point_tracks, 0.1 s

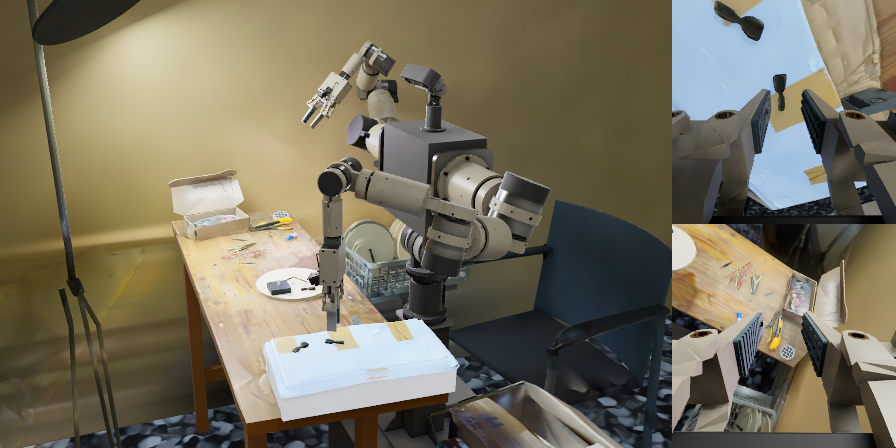R -89 -347 2307, -61 79 1, -66 -52 54, 33. L -5 210 1472, 1 94 34, 19 -34 92, 26. Camera 835, 0 -94 -34
0: (331.3, 93.6, 2.305)
1: (314.7, 125.1, 2.292)
2: (304.8, 118.3, 2.321)
10: (332.9, 270.1, 1.431)
11: (335.6, 316.1, 1.493)
12: (331.4, 326.0, 1.451)

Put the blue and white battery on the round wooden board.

0: (319.8, 101.0, 2.281)
1: (307.4, 135.4, 2.279)
2: (297.0, 129.4, 2.306)
10: (341.2, 251.8, 1.429)
11: (344.8, 294.8, 1.509)
12: (337.2, 312.4, 1.429)
